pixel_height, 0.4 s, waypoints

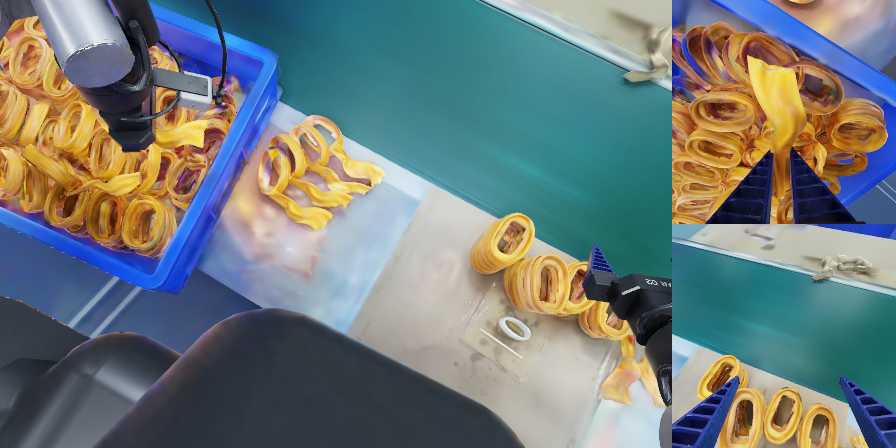R 403 657 124, 13 60 79, 99 -1 -15, 103. L -283 695 316, -6 100 0, 9 1 -100, 18. Camera 870, 0 97 25, 100 0 0

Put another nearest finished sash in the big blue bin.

L134133152499490501482
